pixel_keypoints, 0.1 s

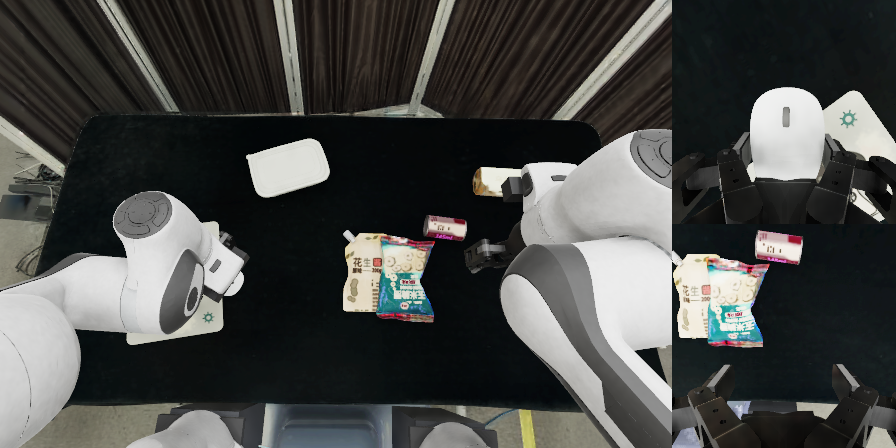R 266 67 601, -1 36 93, 100 0 1, 85. L -238 103 765, -1 35 94, -50 81 -31, 58. Camera 853, 1 -36 -93

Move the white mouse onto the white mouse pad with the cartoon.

R704527500631563500698563500 L338541504355578511367556495
